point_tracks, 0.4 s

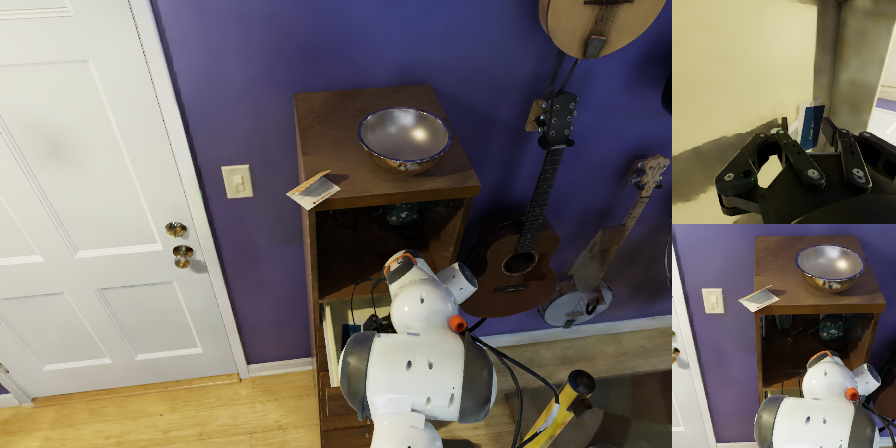R 92 310 1295, -60 57 56, -80 -37 -47, 48. Camera 1278, 0 -70 -71
0: (401.4, 320.5, 1.227)
1: (380.4, 344.5, 1.311)
2: (360.8, 337.9, 1.279)

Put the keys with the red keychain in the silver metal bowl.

0: (401.7, 314.1, 1.167)
1: (392.1, 335.1, 1.268)
2: (368.0, 330.7, 1.249)
